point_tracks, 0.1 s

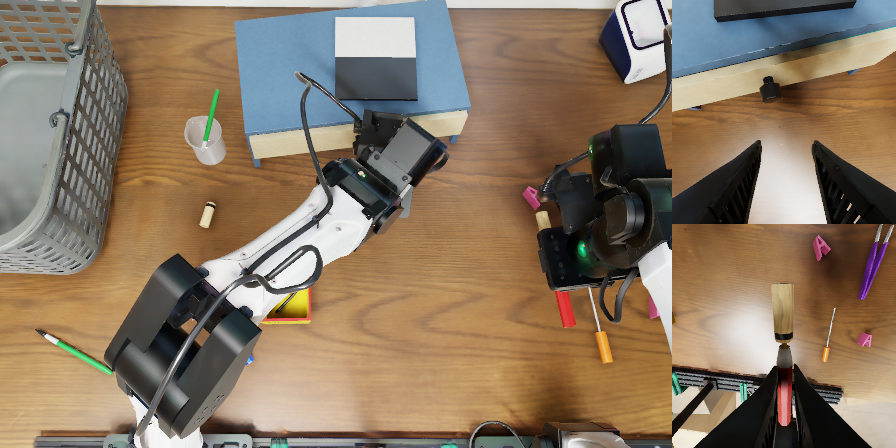R 272 55 731, -5 26 97, 99 -13 9, 14. L 51 -61 857, 4 -20 98, 99 10 -2, 51. Camera 898, 0 -33 -94
0: (606.3, 248.0, 0.615)
1: (545.1, 271.3, 0.729)
2: (571.9, 267.4, 0.732)
10: (373.8, 194.4, 0.740)
11: (396.4, 183.9, 0.857)
12: (347.1, 178.7, 0.858)

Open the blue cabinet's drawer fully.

0: (607.8, 247.0, 0.617)
1: (555.9, 269.7, 0.732)
2: (571.9, 267.5, 0.733)
10: (380.4, 195.2, 0.744)
11: (391.7, 174.7, 0.861)
12: (342.3, 181.2, 0.857)
